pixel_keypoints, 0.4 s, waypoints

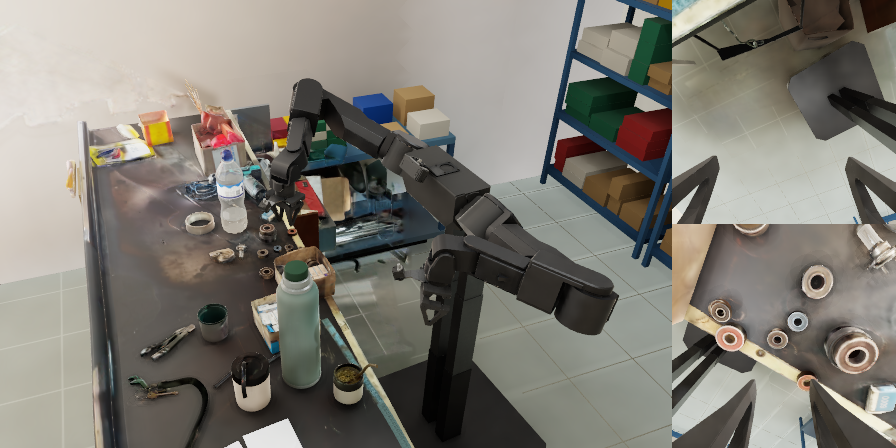R -148 -11 1881, -2 85 52, -82 -31 48, 40. L 223 200 1532, -13 81 57, 10 -56 82, 99. Base. Camera 1156, 0 -83 -56

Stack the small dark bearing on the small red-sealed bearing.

R452475513460529516447520515 B500500500
